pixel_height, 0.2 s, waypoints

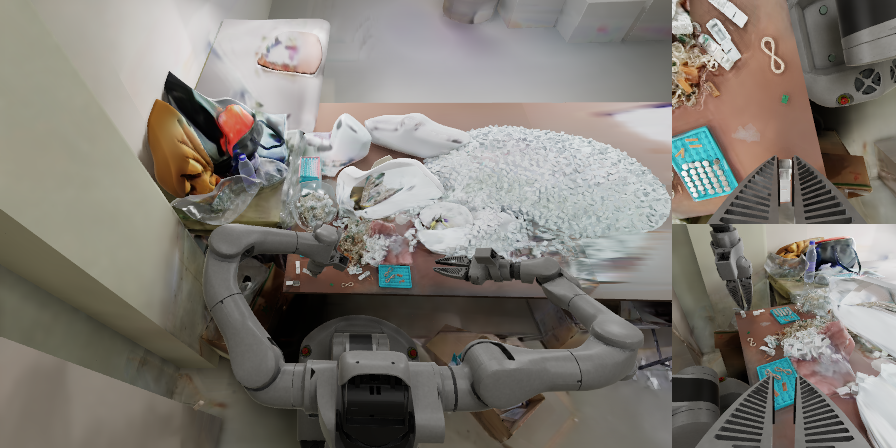R 335 1122 585, -80 49 34, 39 0 92, 23. L -112 1212 609, -18 98 12, -30 6 -95, 15. Camera 1296, -2 82 57, 100 3 0

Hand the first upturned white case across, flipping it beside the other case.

R439266173501500499502 L314275067504501521498
